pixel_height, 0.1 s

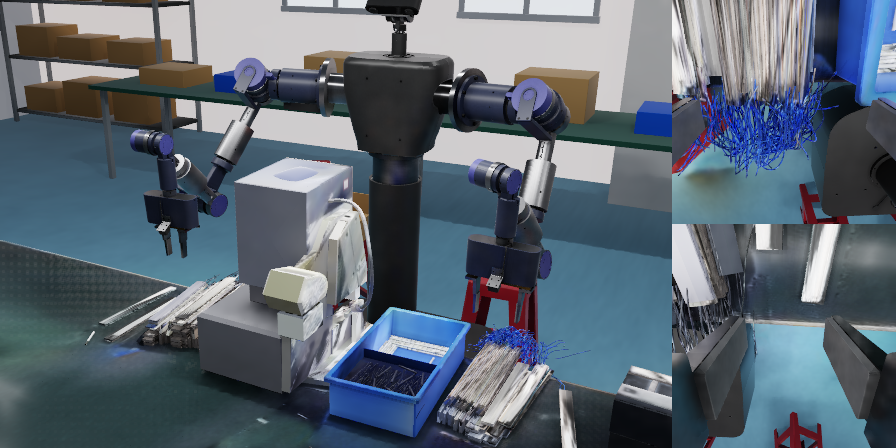R -445 773 1891, 3 100 2, -91 2 42, 42. L 364 757 1492, -2 100 0, -87 -2 49, 90. Camera 899, 0 34 94, 100 0 0

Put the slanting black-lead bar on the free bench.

R177259127499494502498 L496312141500500500499
